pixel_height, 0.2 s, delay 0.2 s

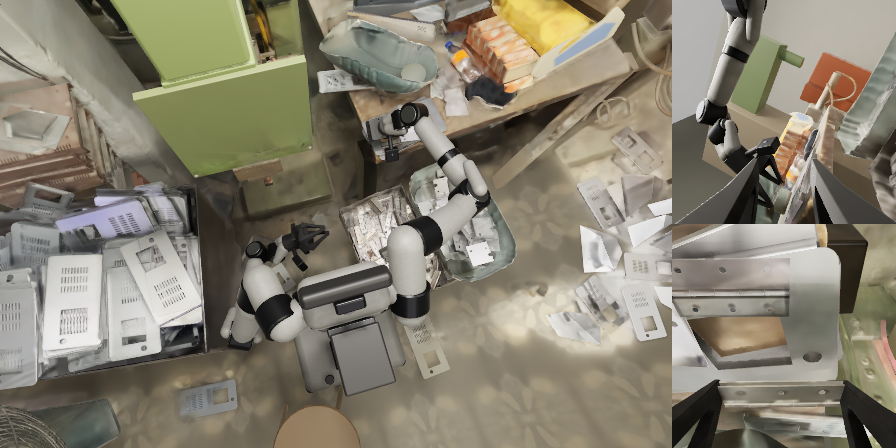R 152 1228 677, -5 94 35, -98 2 -20, 70. L -41 1232 330, 92 -32 23, 38 88 -28, 30. Camera 1302, 0 96 28, 100 0 0

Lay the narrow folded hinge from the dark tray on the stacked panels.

R382122058505509504460 L324231070500500500501
